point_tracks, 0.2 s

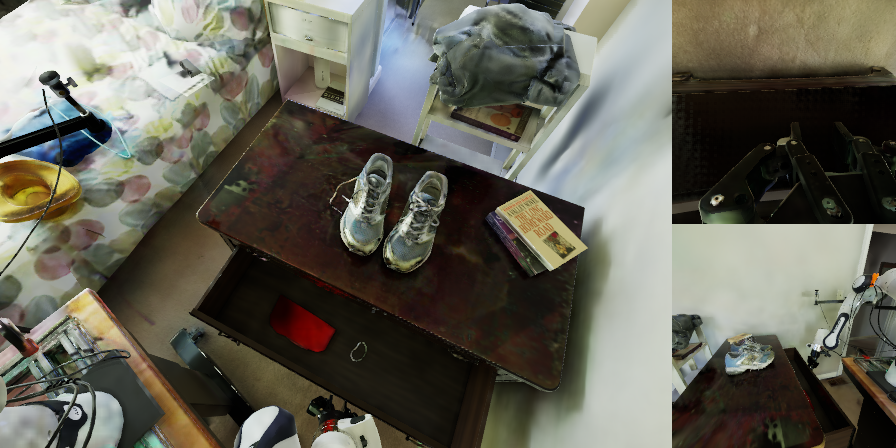R 4 451 783, 4 12 99, -90 -43 9, 35. Camera 709, 1 -46 -89
0: (335.4, 428.3, 0.664)
1: (347.4, 408.4, 0.780)
2: (327.6, 397.9, 0.786)

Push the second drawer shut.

0: (344.8, 404.9, 0.691)
1: (356.7, 386.7, 0.808)
2: (337.4, 376.4, 0.814)
